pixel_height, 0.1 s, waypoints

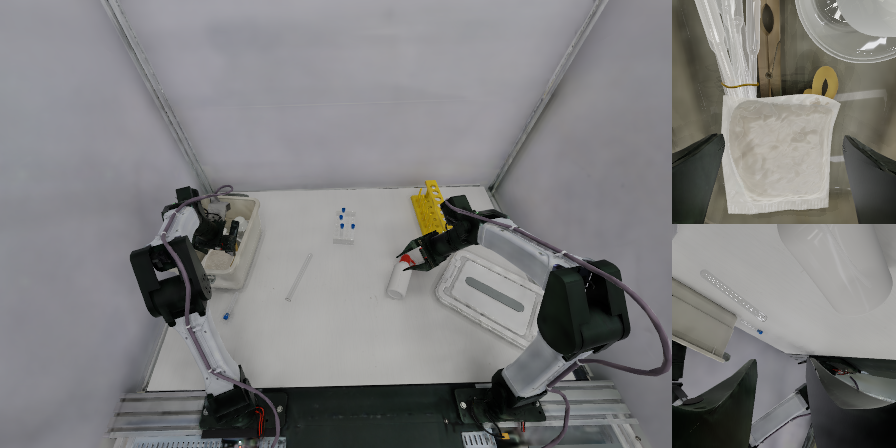R 184 670 409, -56 81 14, 42 42 -80, 33. L -391 744 508, 3 92 38, 99 1 -10, 87. Camera 802, -1 77 63, 100 2 0

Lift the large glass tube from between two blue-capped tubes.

R405262132500500500501 L212236129498500500501
